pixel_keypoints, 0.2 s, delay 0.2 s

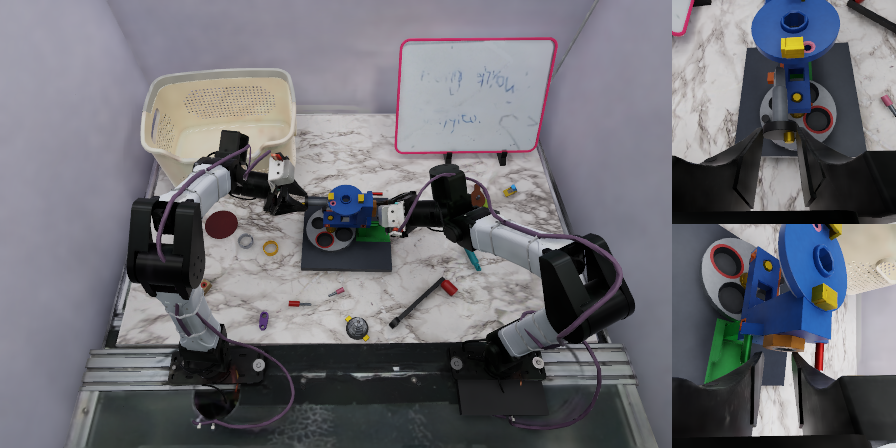R 104 -31 950, -87 -1 50, -10 -97 -20, 28. L -77 -56 951, 94 14 31, 1 90 -43, 34. Camera 940, 1 -49 -87

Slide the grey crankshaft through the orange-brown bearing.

R593479498543496496541461493 L427459503479477498478466485
